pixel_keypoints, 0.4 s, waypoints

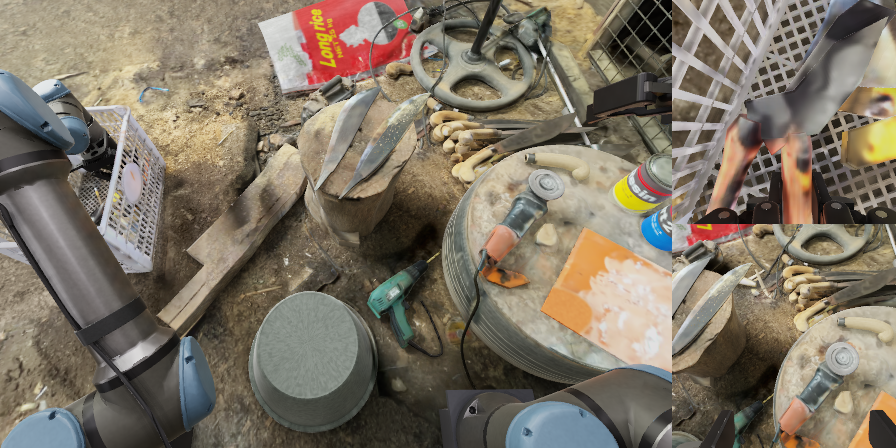R 351 -131 444, -1 -5 100, 100 1 1, 87. L -606 -127 1089, 16 58 80, -86 48 -17, 20. Camera 982, 1 -44 -90

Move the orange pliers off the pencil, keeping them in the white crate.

R879289500742337500833339500 L271393504294440505300434502
